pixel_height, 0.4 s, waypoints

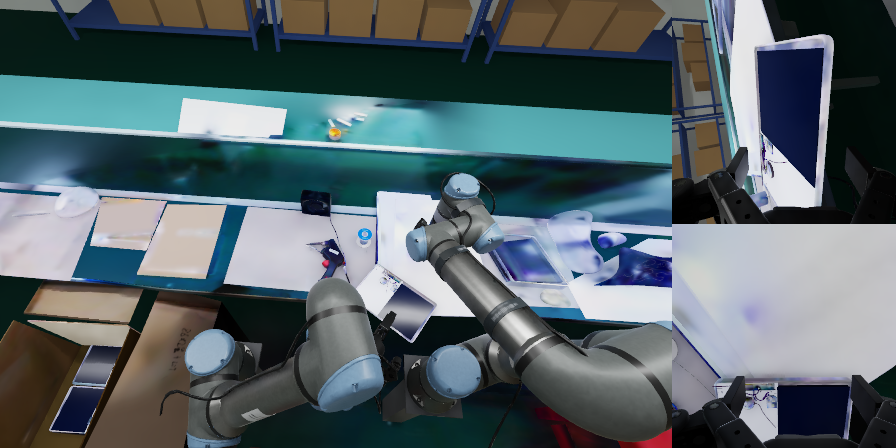R 323 908 534, 0 100 0, 78 0 -63, 87. L 188 1038 343, 52 43 74, -27 90 -34, 82. Camera 1079, 2 82 57, 100 -2 0

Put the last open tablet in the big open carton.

R431250172500500500501 L392318030501500499489
